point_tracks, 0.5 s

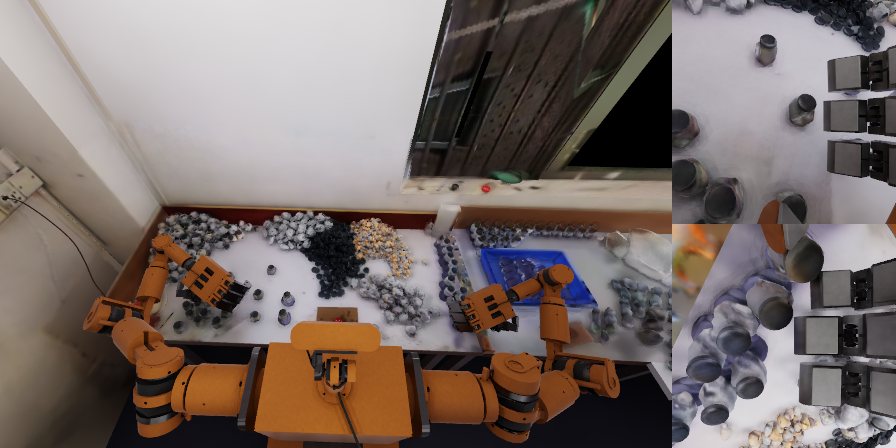R 508 365 1080, 11 26 96, 88 43 -22, 24, tips -134 -55 129, -133 -93 126, -98 -110 121, -77 -136 108. L -442 283 1095, -8 27 96, 98 -15 12, 53, tips -133 59 130, -147 119 128, -122 145 128, -97 169 116. Camera 1133, 1 -65 -76
0: (478.8, 320.2, 0.965)
1: (461.6, 315.3, 1.085)
2: (472.7, 321.0, 1.075)
3: (-0.134, -0.055, 0.129)
4: (-0.133, -0.093, 0.126)
5: (-0.098, -0.110, 0.121)
6: (-0.077, -0.136, 0.108)
10: (213.0, 295.3, 0.980)
11: (233.0, 294.4, 1.099)
12: (213.9, 297.8, 1.090)
13: (-0.133, 0.059, 0.130)
14: (-0.147, 0.119, 0.128)
15: (-0.122, 0.145, 0.128)
16: (-0.097, 0.169, 0.116)

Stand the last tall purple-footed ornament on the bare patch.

0: (484.6, 318.6, 0.924)
1: (466.2, 313.7, 1.044)
2: (477.4, 319.5, 1.035)
3: (-0.133, -0.055, 0.130)
10: (213.0, 295.3, 0.980)
11: (233.0, 294.4, 1.099)
12: (214.0, 297.8, 1.090)
13: (-0.132, 0.059, 0.130)
15: (-0.122, 0.146, 0.128)
16: (-0.096, 0.169, 0.116)
